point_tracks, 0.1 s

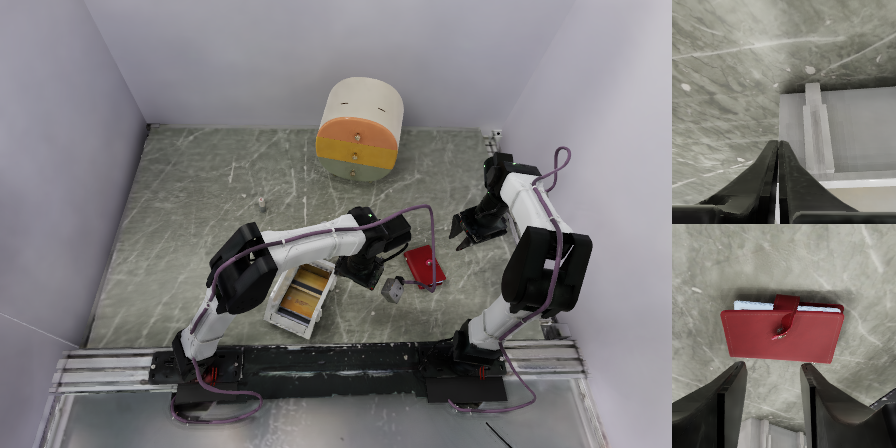R 309 42 964, -6 51 86, 36 81 -46, 34. L 19 121 937, -4 51 86, -48 75 -46, 0. Camera 938, 4 -51 -86
0: (476.6, 215.5, 0.861)
1: (453.3, 232.0, 0.976)
2: (464.3, 250.0, 0.951)
10: (346.8, 251.5, 0.834)
11: (342.0, 276.8, 0.933)
12: (345.8, 270.2, 0.942)

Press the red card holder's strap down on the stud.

0: (476.5, 215.6, 0.861)
1: (453.2, 231.9, 0.976)
2: (464.4, 250.1, 0.951)
10: (353.4, 251.1, 0.819)
11: (346.9, 277.2, 0.917)
12: (350.8, 270.4, 0.927)
